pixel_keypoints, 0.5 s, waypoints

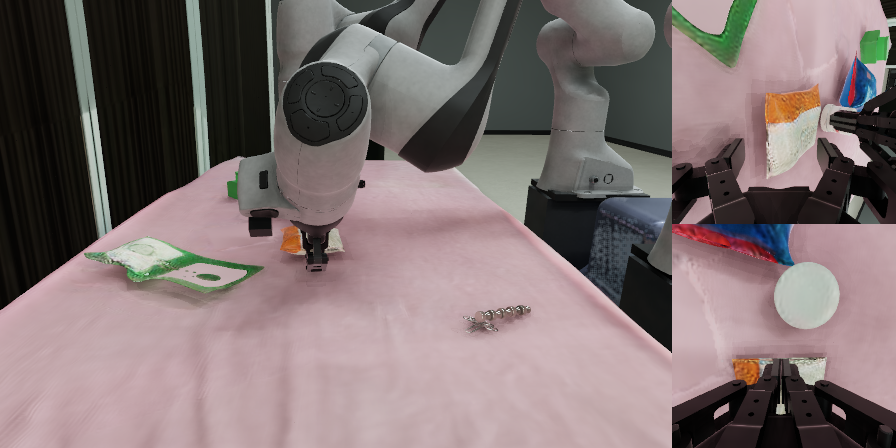R -45 -33 818, 1 96 30, 99 -4 9, 1. L -33 16 694, -7 35 93, -7 -94 34, 64. Camera 266, 0 -96 -30

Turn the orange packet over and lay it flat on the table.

R469372499465478500475478499 L478465502474475501477556501
